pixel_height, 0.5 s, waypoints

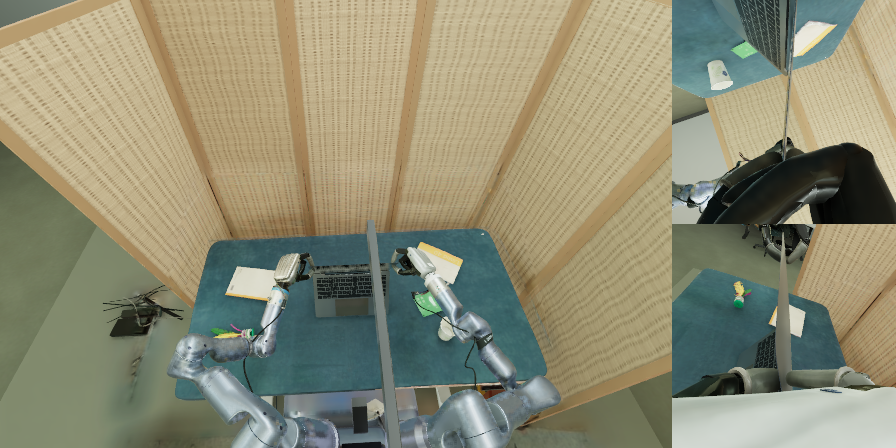R 173 938 581, -91 40 10, -5 -33 94, 3, tips -7 100 103, -29 110 141, -33 74 91, -46 78 77, -59 77 63. L -96 941 572, 90 40 18, -5 -33 94, 3, tips 2 109 95, 25 116 126, 34 86 85, 42 90 62, 55 91 47. Camera 1272, -2 78 63, 100 2 0

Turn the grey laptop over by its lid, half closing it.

R394286314514500501497t500500500i500499500 L315289311513500501497t500500500i500499500
